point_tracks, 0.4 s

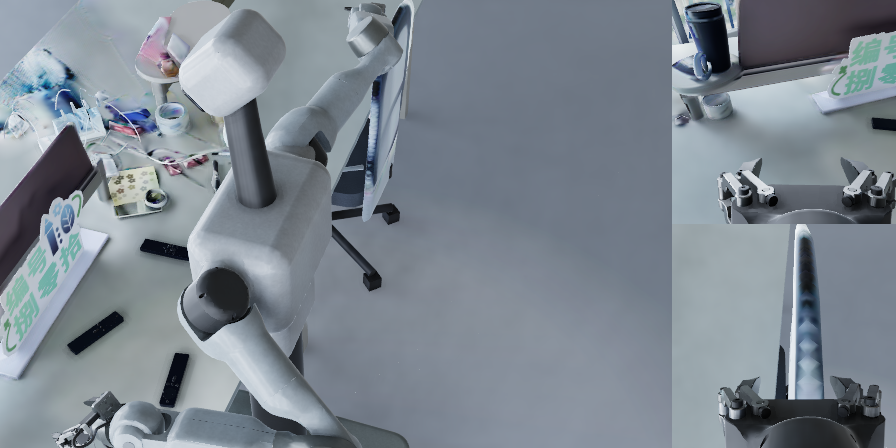R 132 -494 2689, 15 12 98, 97 17 -17, 81. L -536 393 1835, -67 8 74, 56 -59 58, 89. Camera 1811, 0 -70 -71
0: (376.5, 43.7, 2.571)
1: (364.1, 54.0, 2.697)
2: (397.6, 58.7, 2.680)
10: (98.4, 423.9, 1.747)
11: (89.3, 400.0, 1.867)
12: (49.5, 438.8, 1.804)

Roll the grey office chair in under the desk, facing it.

0: (376.2, 36.1, 2.522)
1: (362.2, 46.7, 2.649)
2: (399.2, 51.9, 2.631)
